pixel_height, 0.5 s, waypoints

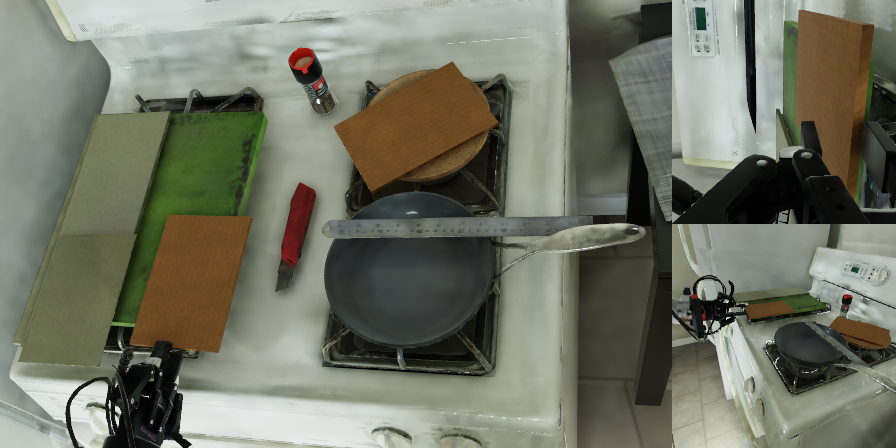R -465 831 330, 18 10 98, -2 99 -10, 31. Camera 901, -24 84 49, 96 28 0

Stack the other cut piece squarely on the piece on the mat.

R173345063497499500499
